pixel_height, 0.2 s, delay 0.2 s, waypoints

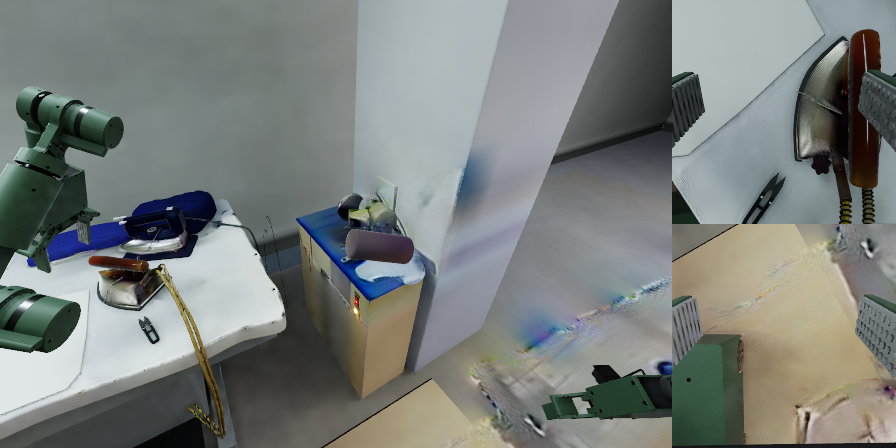R 434 594 258, -1 95 30, 100 1 1, 85. L -596 407 494, -40 91 6, 15 0 99, 85. Base. Head 0 34. Camera 597, 0 55 83, 100 1 0

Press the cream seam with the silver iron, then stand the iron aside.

R571412003 L066256189500501500500 B515488486
